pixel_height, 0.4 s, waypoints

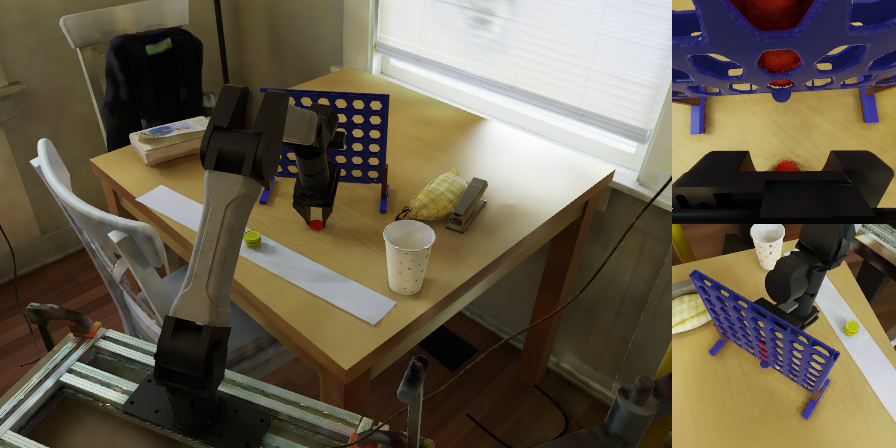R -41 713 996, 8 91 41, 98 0 -19, 27. Camera 726, 0 59 81, 100 0 0

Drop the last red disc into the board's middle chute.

R316179112531499493484
